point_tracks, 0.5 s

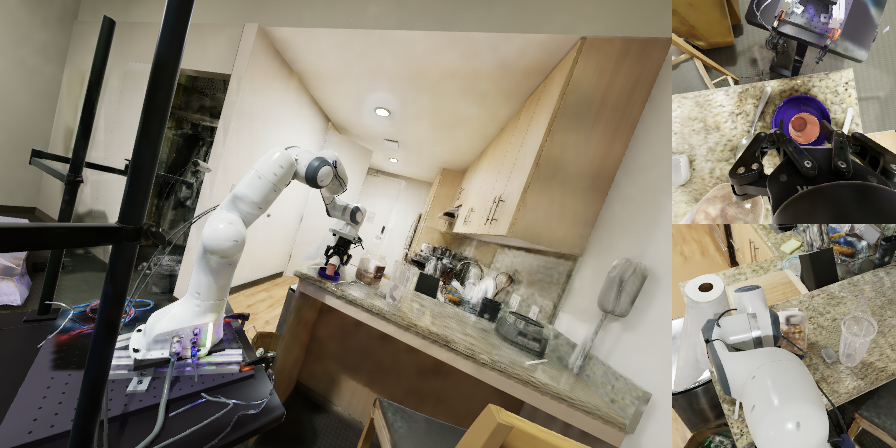R -22 215 1078, -45 86 -23, -83 -31 46, 63. Camera 344, 30 -95 -8
0: (342.2, 246.0, 1.106)
1: (338.6, 271.0, 1.060)
2: (324.8, 264.3, 1.097)

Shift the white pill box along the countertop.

0: (344.1, 239.4, 1.099)
1: (341.3, 264.3, 1.052)
2: (328.0, 258.8, 1.097)
